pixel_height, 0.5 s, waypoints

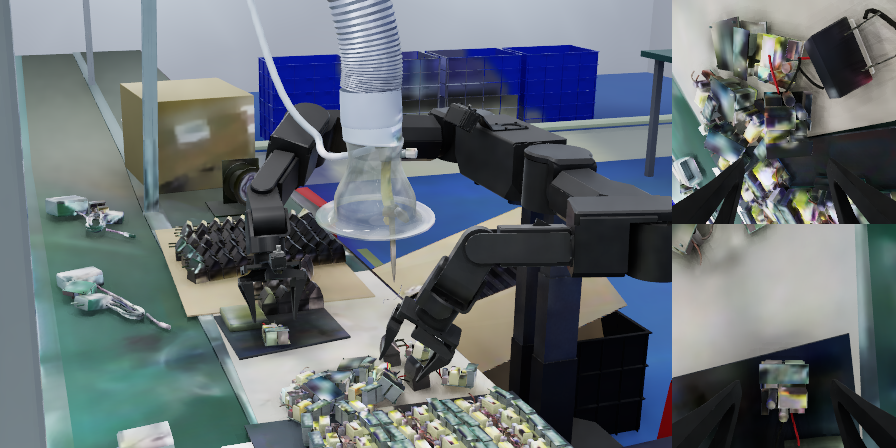R -109 670 1648, 9 92 -38, -98 0 -22, 69. L 103 662 1423, -48 87 11, 85 49 -18, 63. Camera 728, 0 29 96, 100 0 0

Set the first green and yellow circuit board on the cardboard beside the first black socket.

R276330030502502500501 L402364066500500500502
